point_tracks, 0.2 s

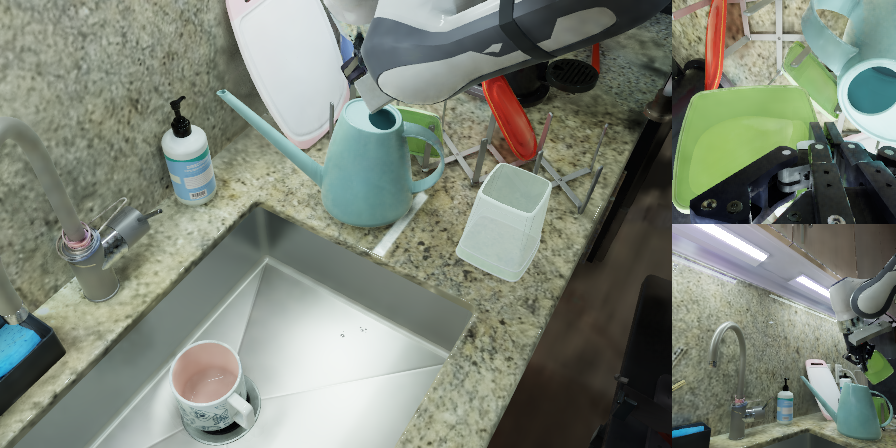R 85 -202 830, 26 20 94, -86 49 14, 6. Camera 871, 0 -67 -74
0: (382.2, 30.8, 0.717)
1: (407.6, 69.6, 0.828)
2: (390.7, 79.8, 0.832)

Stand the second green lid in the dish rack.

0: (384.5, 13.5, 0.750)
1: (402.6, 61.0, 0.862)
2: (388.8, 65.2, 0.864)
